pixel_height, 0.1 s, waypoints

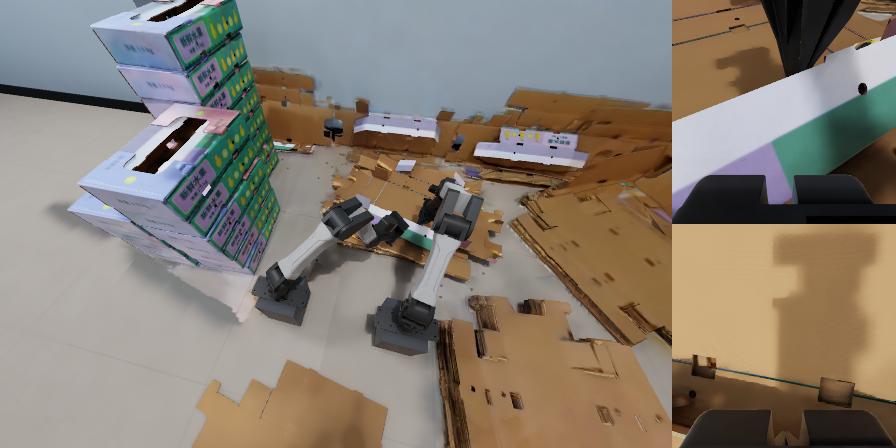R 382 830 564, -16 96 24, 87 25 -42, 0. L 290 900 529, 76 51 41, 47 0 -88, 0. Camera 959, 0 83 56, 100 0 0

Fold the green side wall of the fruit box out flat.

R415229122488499506500 L396238059499500502500
